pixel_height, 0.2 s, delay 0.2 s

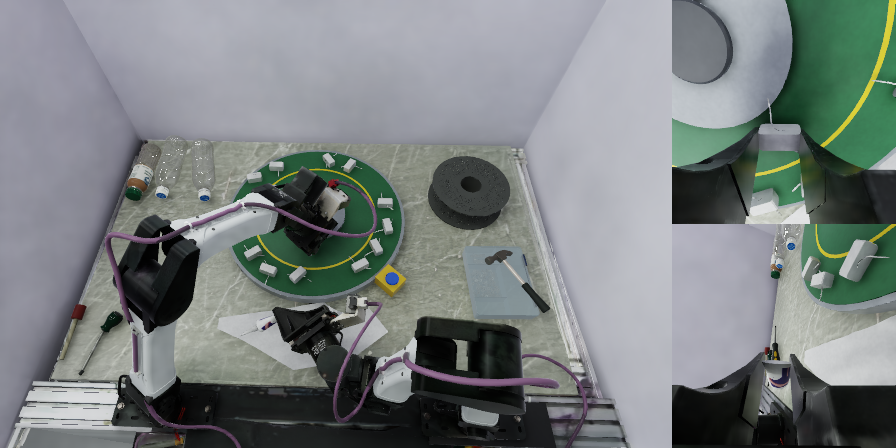R -106 751 276, -50 9 86, 35 93 10, 26. L -64 813 471, 31 90 31, 70 1 -72, 38. Camera 867, 0 84 54, 100 0 0

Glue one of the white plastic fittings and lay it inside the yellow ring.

R285312116500500500494 L309249043497501501516
